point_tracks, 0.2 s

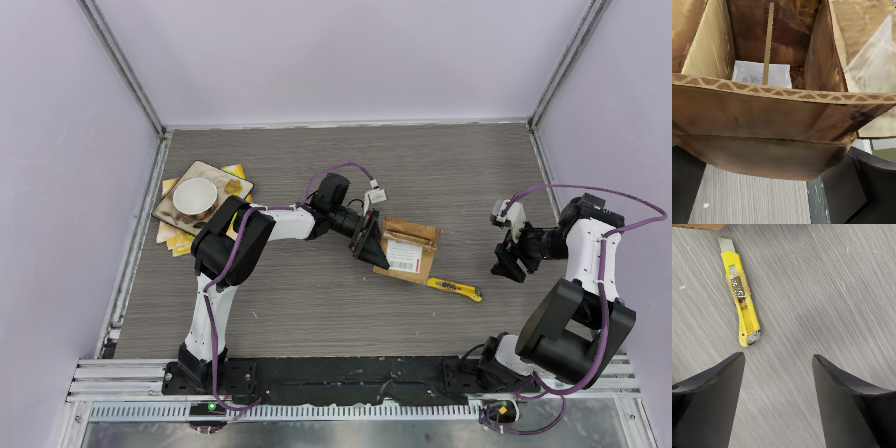R 362 75 902, -55 10 83, 51 -75 43, 58. L 116 77 956, 91 40 -6, -13 16 -98, 80. Camera 956, -3 -51 -86
0: (554.9, 256.7, 0.802)
1: (494.5, 272.5, 0.885)
2: (506.5, 244.6, 0.918)
10: (338.6, 235.9, 0.963)
11: (385.3, 262.2, 0.907)
12: (385.9, 252.1, 1.005)

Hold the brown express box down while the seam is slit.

0: (556.7, 256.8, 0.798)
1: (496.9, 274.8, 0.881)
2: (508.3, 246.9, 0.916)
10: (347.3, 229.7, 0.959)
11: (395.3, 252.0, 0.902)
12: (392.8, 252.7, 0.990)
